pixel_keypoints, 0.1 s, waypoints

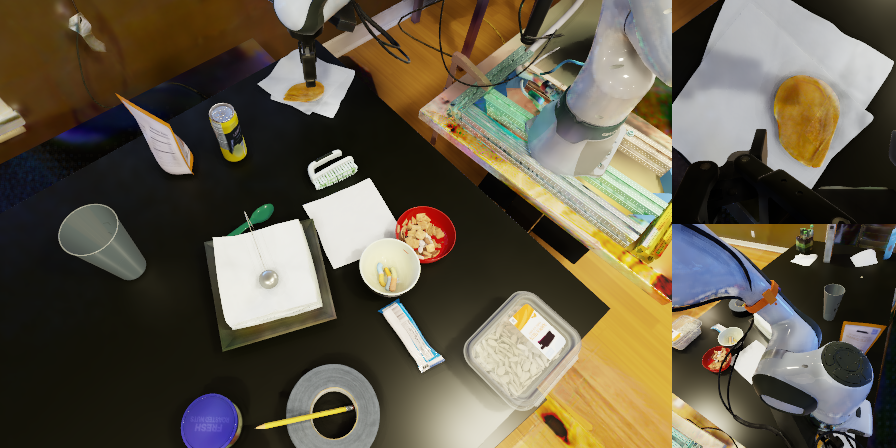R -62 -358 1015, 3 46 89, 10 88 -46, 88. Camera 825, 0 -45 -89

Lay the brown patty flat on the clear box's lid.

R467213515470253513473302513
